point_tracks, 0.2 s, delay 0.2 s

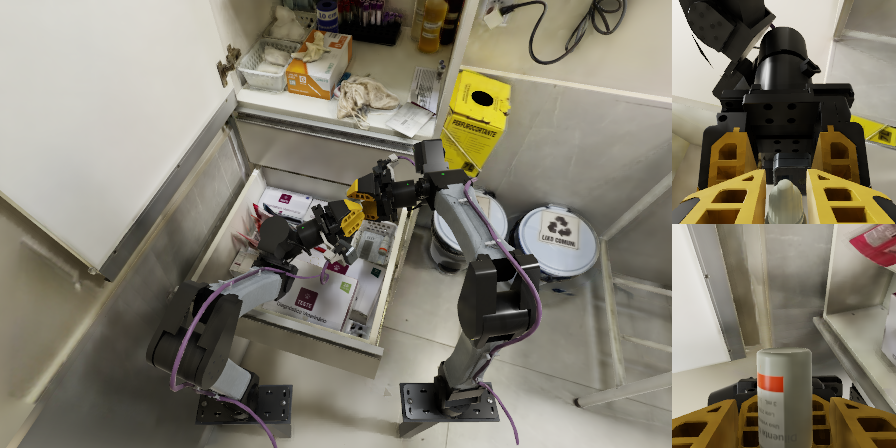R 40 -51 793, -97 12 23, 25 62 74, 42. L 46 -24 771, 91 -42 5, 24 62 75, 17. Camera 590, -2 -56 -83
0: (409.9, 193.3, 0.766)
1: (351.3, 191.3, 0.770)
2: (357.4, 210.1, 0.816)
10: (306.4, 236.4, 0.764)
11: (359.5, 218.3, 0.784)
12: (356.1, 207.3, 0.757)

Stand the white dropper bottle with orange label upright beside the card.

0: (411.0, 192.3, 0.765)
1: (352.3, 190.3, 0.770)
2: (358.5, 208.9, 0.817)
10: (305.9, 237.4, 0.762)
11: (359.0, 217.5, 0.772)
12: (357.1, 211.6, 0.757)
